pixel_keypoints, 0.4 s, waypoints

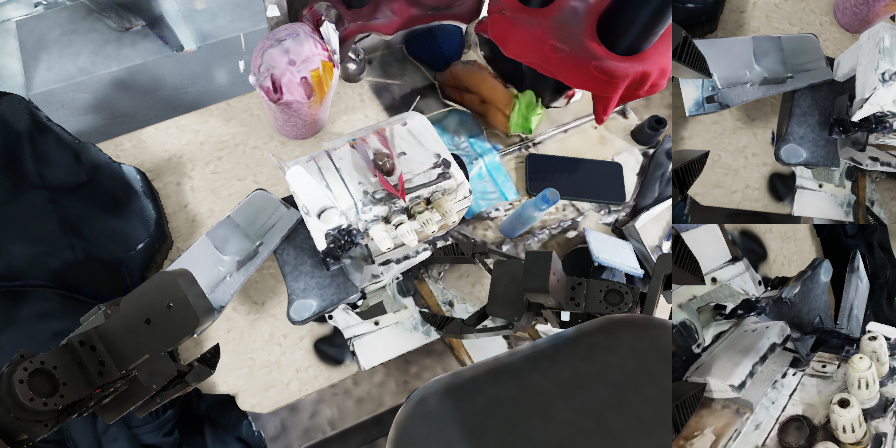R 127 88 666, -84 -3 54, 24 -91 32, 77. L -158 114 519, 24 -3 97, 56 82 -11, 59. Camera 698, 0 -36 -93

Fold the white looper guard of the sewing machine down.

R690611495595647492606553494 L285706502378701502339606502
